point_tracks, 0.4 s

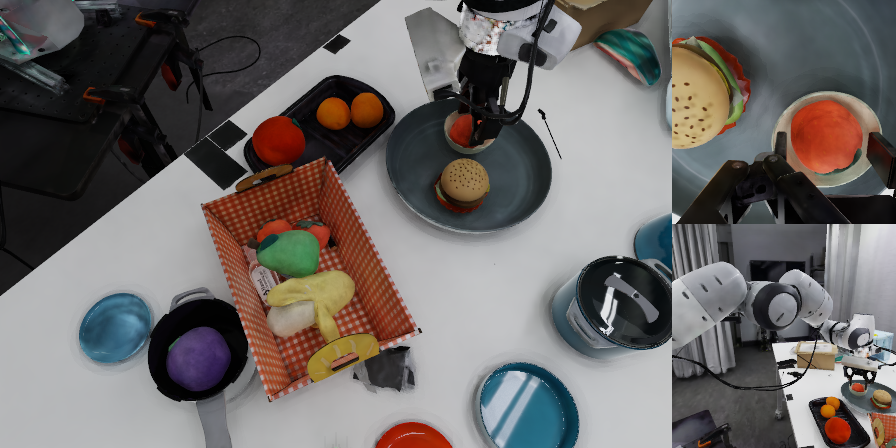R 209 -154 670, 10 46 88, -12 -87 47, 62. Camera 577, -2 -46 -89
0: (486.7, 63.8, 0.564)
1: (477.9, 145.6, 0.650)
2: (463.7, 105.2, 0.689)

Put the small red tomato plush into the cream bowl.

0: (486.3, 61.0, 0.561)
1: (477.4, 143.7, 0.647)
2: (463.1, 103.3, 0.686)
